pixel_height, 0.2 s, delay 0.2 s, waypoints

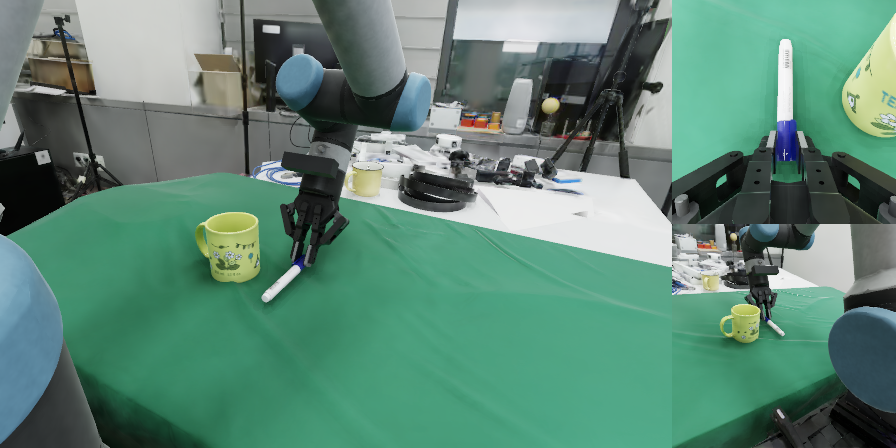R -44 315 552, -21 85 -48, -91 0 41, 16. Camera 352, 2 42 91, 100 -4 0

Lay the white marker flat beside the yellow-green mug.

R303258029501500500529
